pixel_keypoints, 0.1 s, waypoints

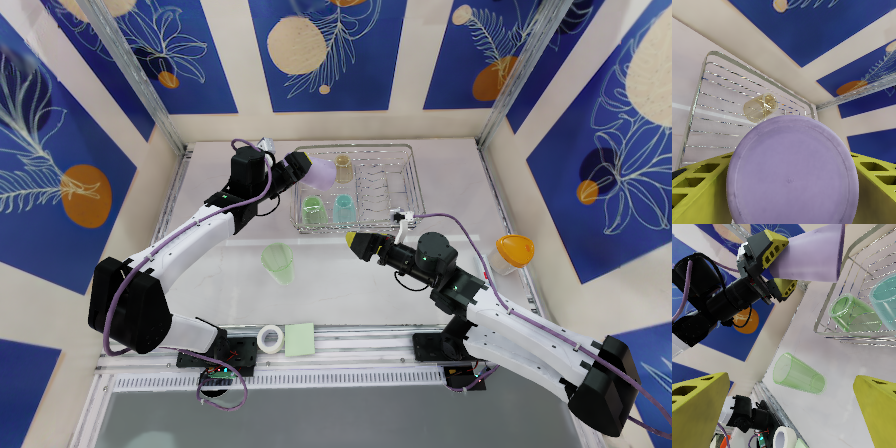R 52 30 700, -82 -39 42, 44 4 89, 92. L -98 -148 783, 52 -47 72, 64 -34 -69, 70. Camera 854, -1 -51 -86

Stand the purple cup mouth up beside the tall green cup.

R587552477536499457542520476 L432468454467416446462433422
